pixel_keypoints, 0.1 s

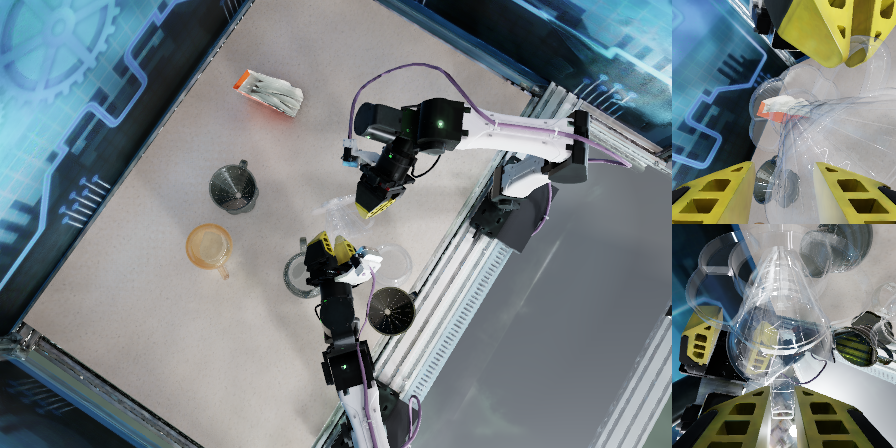R 60 -21 1117, -41 80 44, 58 -15 80, 13. L -11 29 1125, -10 -91 40, 74 20 65, 38. Camera 1394, 1 -15 -99

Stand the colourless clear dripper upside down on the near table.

R562402500529484505535482495 L503648485508558489483548485
